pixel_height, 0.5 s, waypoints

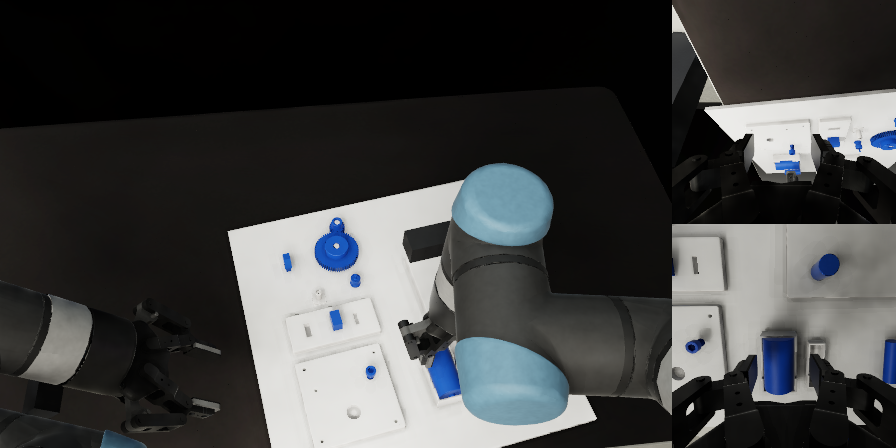R 132 689 294, -1 100 -1, 97 1 26, 46. L -145 657 246, 67 74 6, -9 0 100, 51. Camera 755, 0 82 57, 100 0 0

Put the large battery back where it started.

R448362058501500499499 L205379098500500500501
